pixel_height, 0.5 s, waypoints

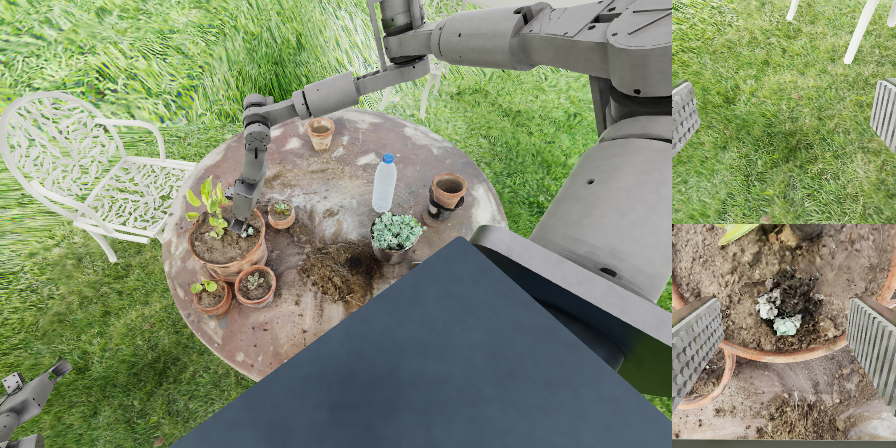R -231 691 493, -30 95 11, 23 -3 97, 63. L -724 880 156, -45 68 58, 79 1 61, 81. Base. Head -36 54. Camera 921, 1 82 57, 100 -1 0

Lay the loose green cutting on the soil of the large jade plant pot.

R246215257500500500502 L042371041500500500500 B500500500
